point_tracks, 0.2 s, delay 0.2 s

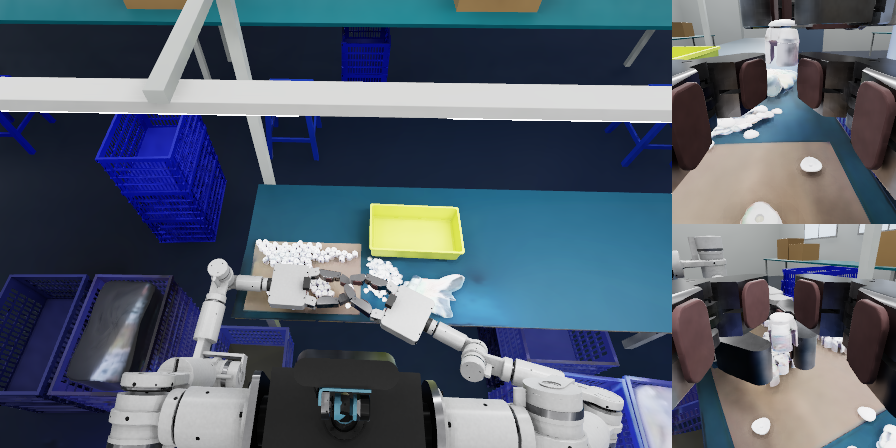R 42 201 1296, -86 -41 30, 51 -69 51, 23. L 54 233 1336, 100 6 -5, -7 85 -52, 26. Camera 1332, -1 -55 -83
0: (380.1, 300.1, 1.259)
1: (345.3, 288.3, 1.285)
2: (351.6, 278.5, 1.307)
10: (317.3, 288.4, 1.342)
11: (351.2, 296.9, 1.324)
12: (351.9, 284.5, 1.348)

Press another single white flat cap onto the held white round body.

0: (379.9, 300.8, 1.263)
1: (345.2, 289.0, 1.289)
2: (351.5, 279.3, 1.311)
10: (317.2, 288.6, 1.341)
11: (351.0, 297.2, 1.323)
12: (351.8, 284.8, 1.347)
